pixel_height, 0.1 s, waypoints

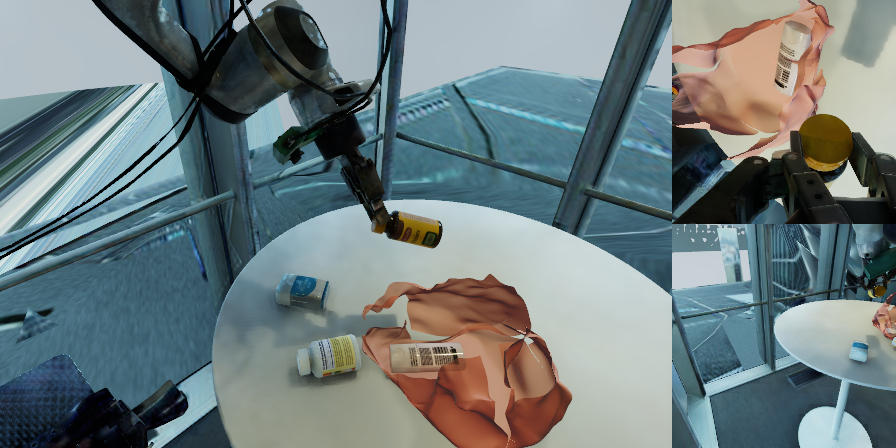R 70 324 548, 46 81 -36, -15 47 87, 39. Camera 544, 0 53 85, 100 0 0

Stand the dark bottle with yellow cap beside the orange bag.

R374206216477484506461
